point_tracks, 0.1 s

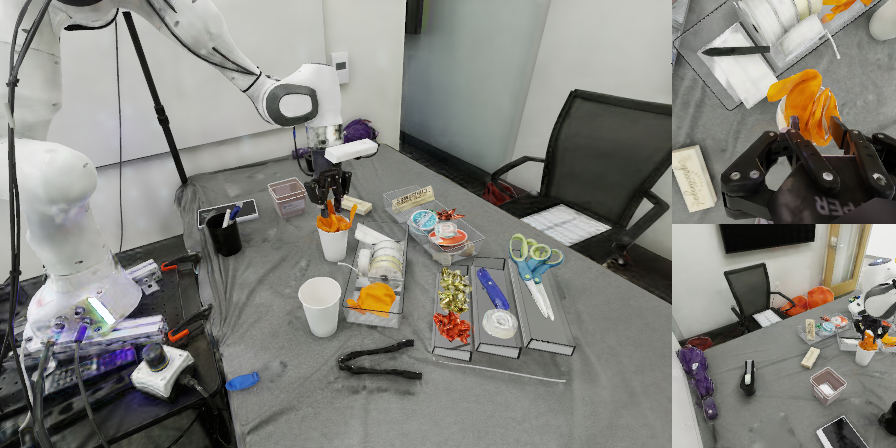R -10 -36 894, 8 92 38, -75 31 -58, 43. Camera 623, -6 -82 -57
0: (327.8, 164.4, 0.848)
1: (341.0, 206.7, 0.912)
2: (322.7, 213.6, 0.875)

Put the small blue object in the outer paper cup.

0: (327.9, 164.3, 0.847)
1: (340.7, 206.8, 0.911)
2: (322.5, 213.5, 0.874)
